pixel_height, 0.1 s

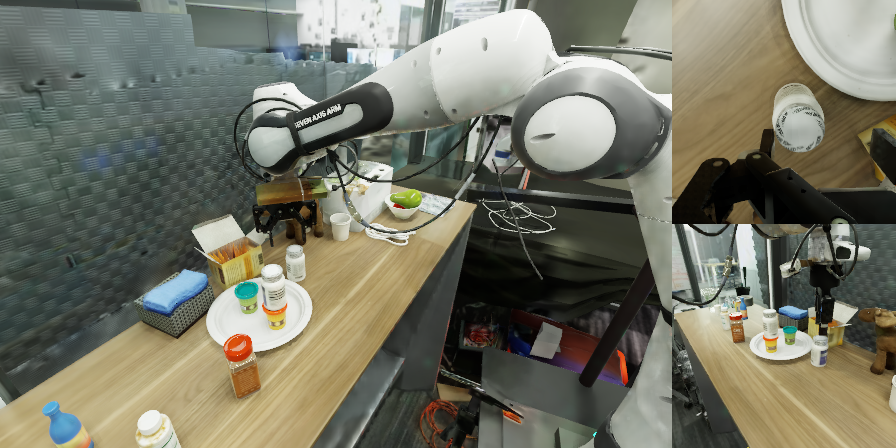R -112 423 663, 1 100 0, -97 1 -25, 67. Camera 530, 0 49 87, 100 0 0

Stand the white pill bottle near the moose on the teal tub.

R294240109500507500501
